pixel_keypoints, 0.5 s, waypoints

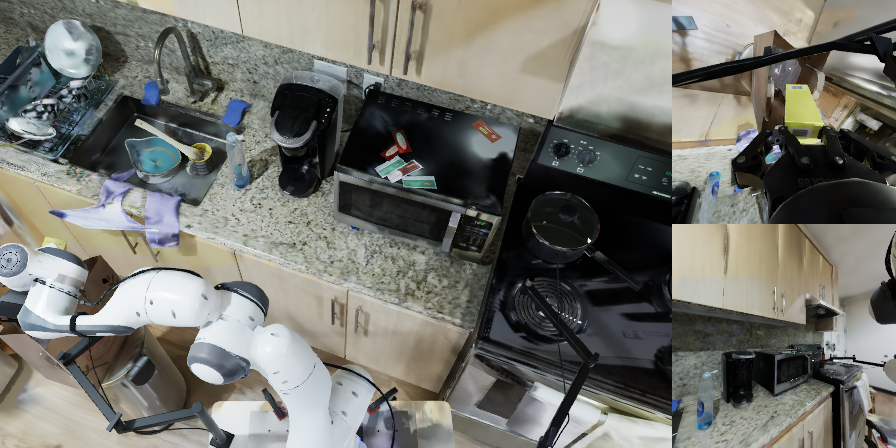R -745 153 1483, -29 23 93, -94 -23 -23, 46. Camera 1617, 0 -53 -85

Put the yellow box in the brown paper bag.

R190606530207621524198616532
